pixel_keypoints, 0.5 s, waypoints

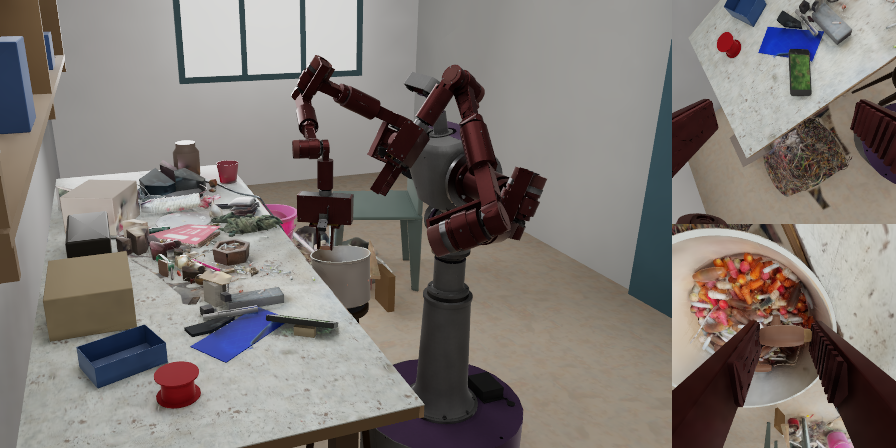R -32 63 1949, 0 94 34, -98 -7 17, 32. L 102 -82 1482, -54 83 12, 22 0 97, 92. Camera 790, 0 -94 -34

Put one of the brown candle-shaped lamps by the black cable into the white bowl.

R499504531506558533492558528 L573380498
